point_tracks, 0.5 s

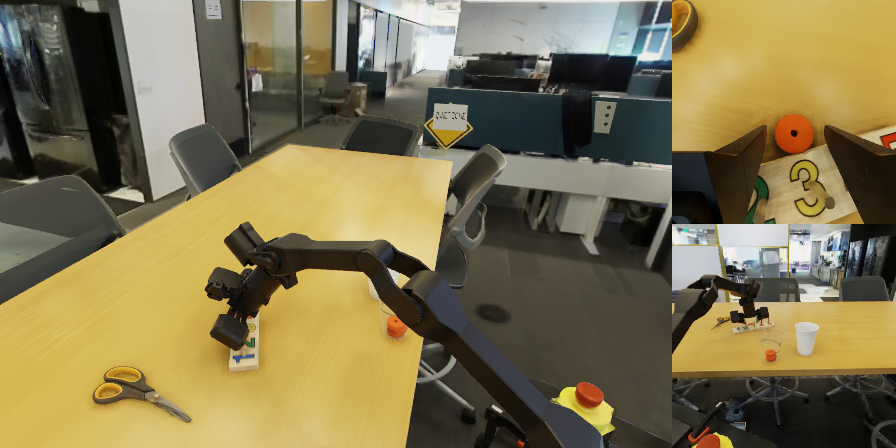R -225 207 810, -61 66 44, 10 -48 87, 53. Camera 559, 3 -91 -42
0: (255.7, 291.4, 0.758)
1: (218.6, 339.4, 0.779)
2: (230.8, 314.1, 0.842)

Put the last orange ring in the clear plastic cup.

0: (255.0, 293.0, 0.760)
1: (219.4, 337.5, 0.788)
2: (228.8, 318.2, 0.837)
